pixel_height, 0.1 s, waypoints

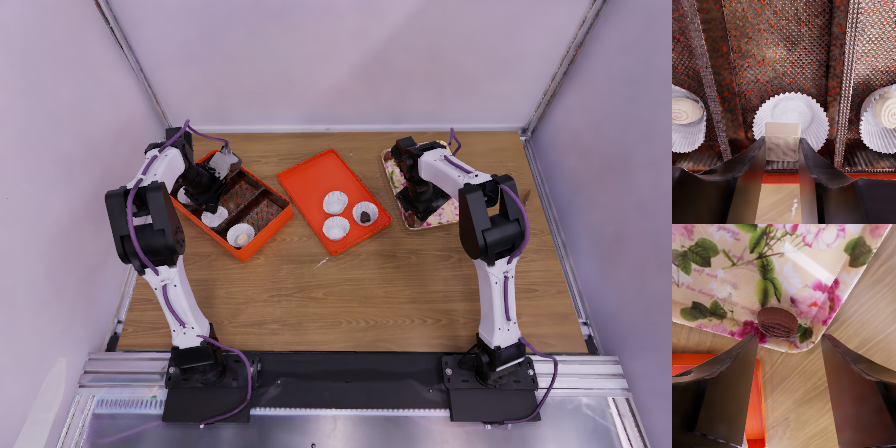R 197 909 594, 29 94 16, 57 -4 -82, 54. L -351 879 611, 24 94 25, 72 1 -70, 26. Camera 952, -2 85 53, 100 2 0

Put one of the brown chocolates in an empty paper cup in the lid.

R413215029504501501501 L215215036499500501493
